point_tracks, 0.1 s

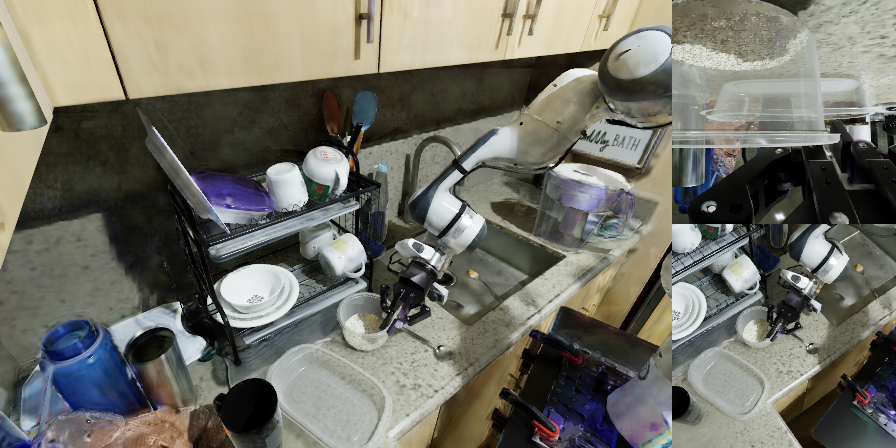R 116 233 732, -59 72 -37, 76 33 -56, 11. Camera 659, -1 -85 -52
0: (414.2, 285.4, 0.776)
1: (381.7, 324.1, 0.741)
2: (393.5, 331.2, 0.723)

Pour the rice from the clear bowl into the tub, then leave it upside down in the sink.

0: (416.3, 272.2, 0.755)
1: (385.2, 312.7, 0.717)
2: (393.1, 317.2, 0.706)
